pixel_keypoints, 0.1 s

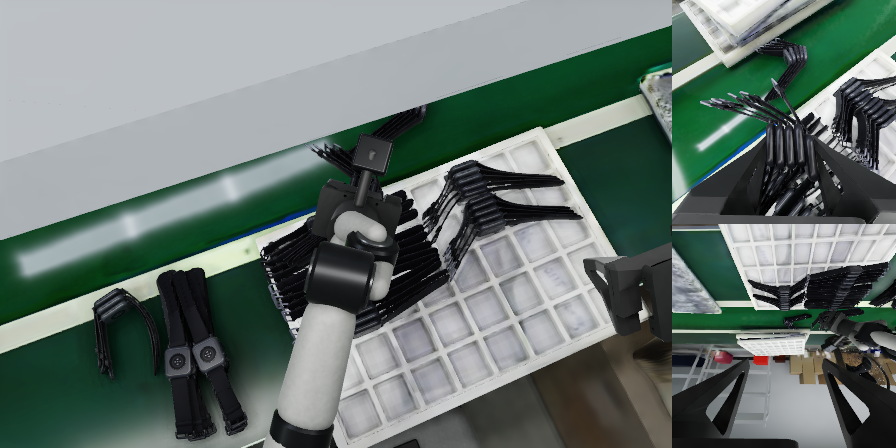R 277 26 556, -20 -25 95, -94 34 -11, 89. L 40 -36 829, 17 -36 92, 96 27 -8, 50. Camera 891, 0 -33 -94

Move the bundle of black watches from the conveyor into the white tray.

L590548497626515492583486497
